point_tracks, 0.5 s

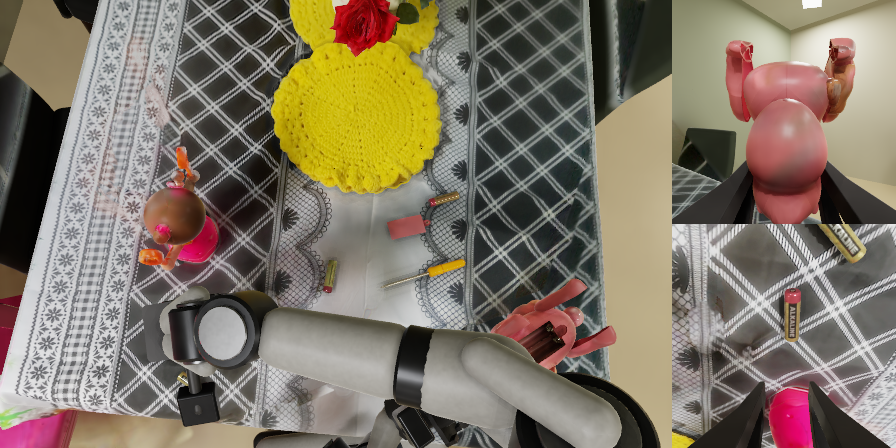R -176 129 699, -9 11 99, -98 14 -10, 27. L 181 165 624, 77 -58 -27, 54 82 -21, 36. Base. Camera 804, 5 -28 -96
0: (184.9, 329.6, 0.581)
1: (220.4, 318.9, 0.702)
2: (184.4, 324.5, 0.697)
10: (407.6, 412.9, 0.657)
11: (504.2, 385.3, 0.618)
12: (475.8, 343.7, 0.630)
base: (0.000, 0.000, 0.000)

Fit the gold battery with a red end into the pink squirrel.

0: (187.4, 328.1, 0.595)
1: (222.1, 317.8, 0.717)
2: (186.2, 323.4, 0.712)
10: (407.6, 413.0, 0.657)
11: (495.0, 371.8, 0.622)
12: (484.9, 356.9, 0.626)
